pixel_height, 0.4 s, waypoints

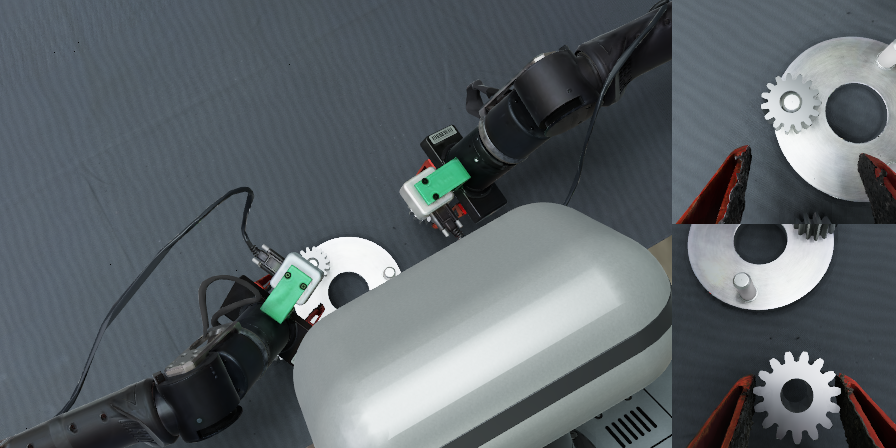R 112 963 177, -46 83 -31, -56 0 83, 42. L -47 969 67, 34 82 47, 81 0 -59, 59. Camera 1031, 0 99 16, 100 0 0

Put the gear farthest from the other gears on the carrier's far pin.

R411247074499499502486 L287317058499499500502
